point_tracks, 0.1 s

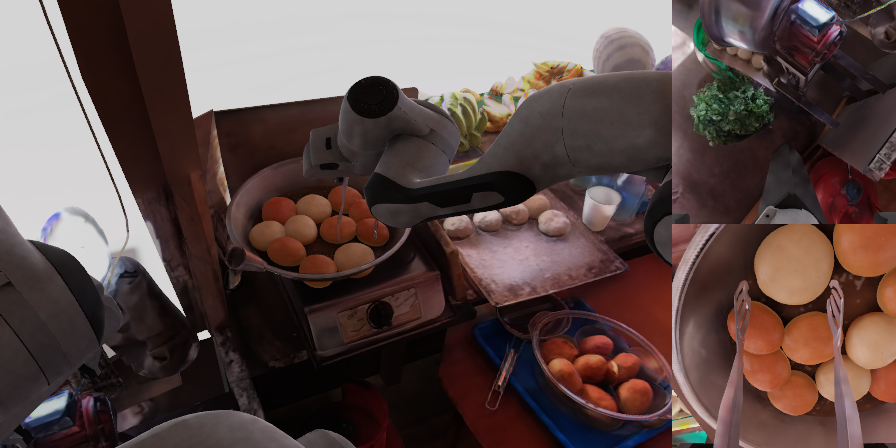R 41 -88 1066, -3 30 95, -100 5 -5, 57. L -307 195 640, 1 74 68, 50 -59 64, 78. Camera 983, 0 -74 -67
0: (363.9, 147.5, 0.951)
1: (379.6, 174.7, 1.068)
2: (337.6, 176.7, 1.064)
10: (15.2, 335.4, 0.559)
11: (90.6, 368.6, 0.672)
12: (18.7, 438.7, 0.609)

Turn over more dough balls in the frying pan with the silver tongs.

0: (358.8, 129.0, 0.984)
1: (377.3, 170.4, 1.088)
2: (336.4, 169.7, 1.089)
10: (15.2, 335.4, 0.559)
11: (90.5, 368.6, 0.672)
12: (18.6, 438.7, 0.609)
